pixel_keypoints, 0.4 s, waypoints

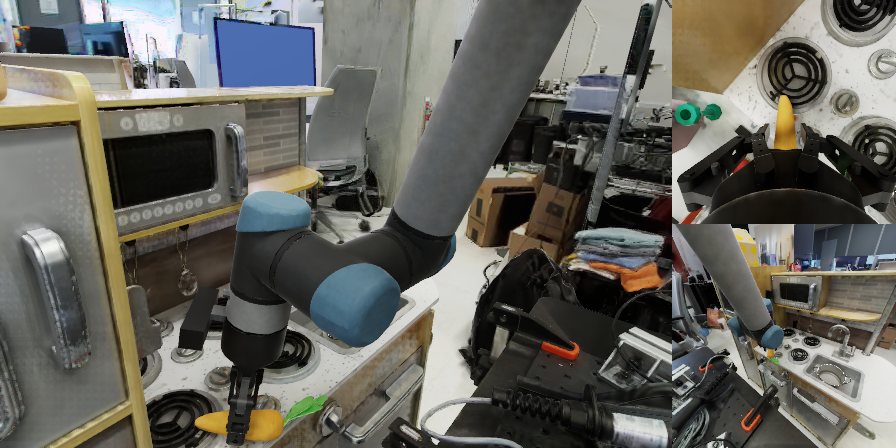R -126 251 549, -21 92 34, -7 -36 93, 50. Camera 473, 4 -93 -36

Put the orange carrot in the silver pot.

R416680506402801550404783465
